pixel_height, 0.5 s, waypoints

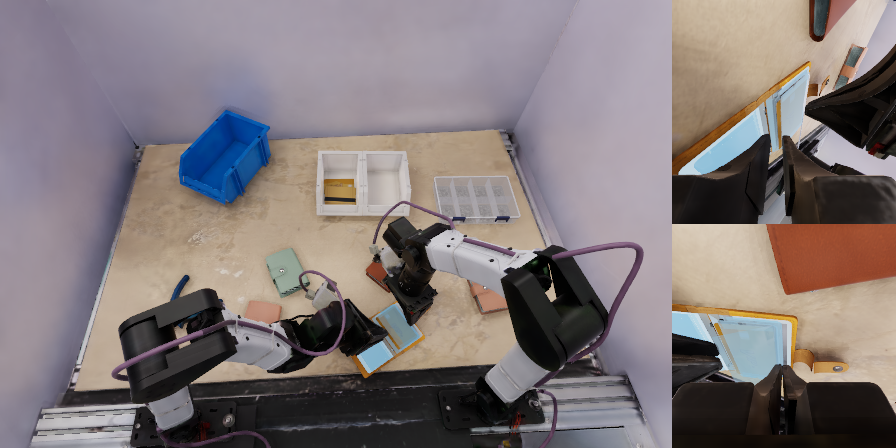R 158 840 285, -13 99 -11, 83 17 53, 0. L 86 841 250, 65 62 44, 51 -79 34, 12. Camera 864, -1 84 54, 100 1 0

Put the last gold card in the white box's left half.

R408319019500499501500 L382331018499500500501
